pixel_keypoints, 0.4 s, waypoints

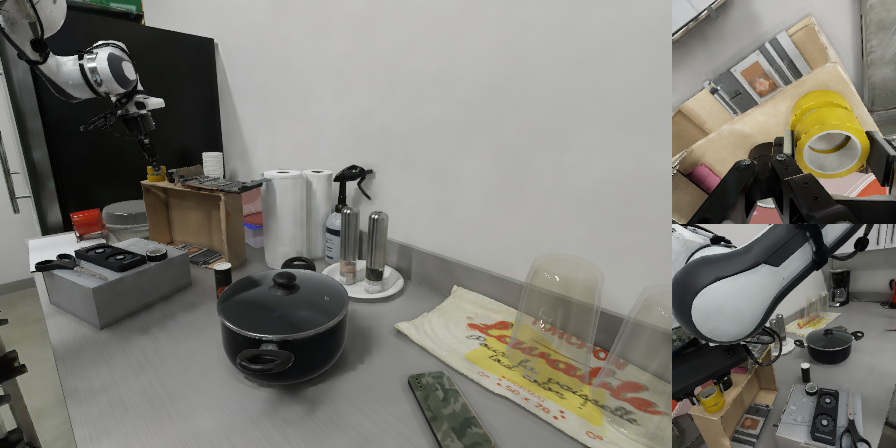R -550 -169 1021, 15 90 40, -51 -27 81, 50. Camera 441, 3 -95 -30

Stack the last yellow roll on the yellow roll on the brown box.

R307361499322421516321419484
